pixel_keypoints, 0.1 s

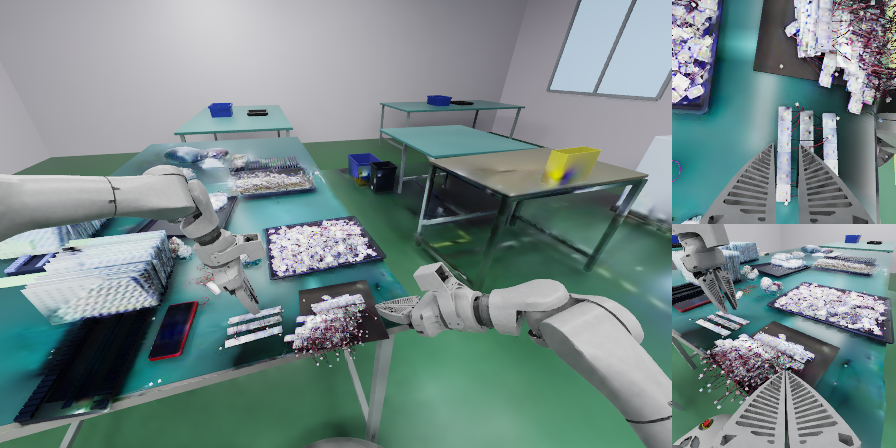R 111 208 663, -62 23 75, 66 -38 65, 0. L -219 219 731, 24 79 56, 33 47 -82, 28. Base. Camera 598, 0 -87 -50

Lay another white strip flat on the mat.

L413563489433621486431600495 B500500500
